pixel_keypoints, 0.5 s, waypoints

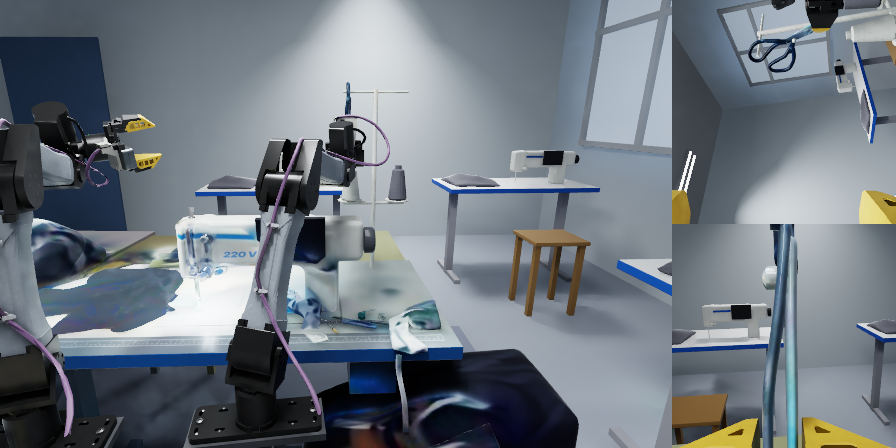R 28 -221 1102, 5 -45 89, 100 1 -5, 12. L -411 -186 873, 89 -21 41, 0 89 46, 60. Camera 467, 0 -96 -26

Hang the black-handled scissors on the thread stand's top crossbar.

R515406499513388499520388499 L257388500322405502314348498
